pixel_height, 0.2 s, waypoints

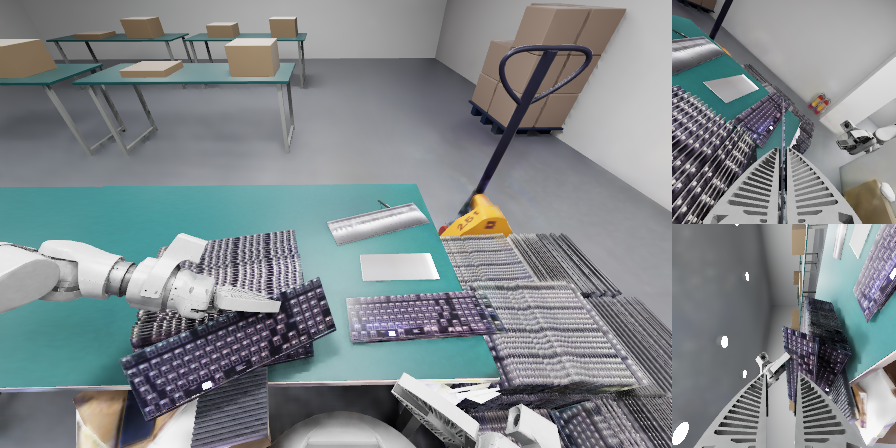R 112 483 150, -78 -9 62, -6 100 6, 37. L -126 478 299, 90 42 7, 33 -60 -73, 6. Base. Camera 675, 0 66 75, 100 0 0

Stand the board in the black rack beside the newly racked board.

R406389192500500500501 L261312192512511508494 B500500500
